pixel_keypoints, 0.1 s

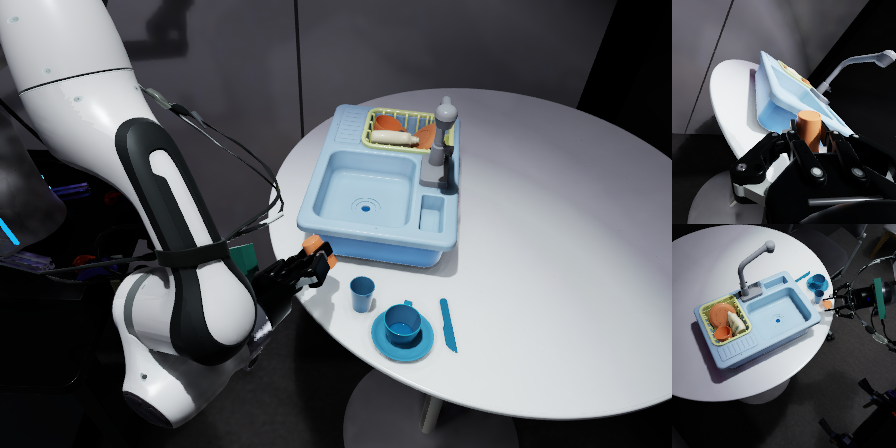R -31 44 808, 53 -49 70, 74 -14 -66, 35. Camera 686, 0 -72 -70

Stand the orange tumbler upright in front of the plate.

R432606500476548489483542516
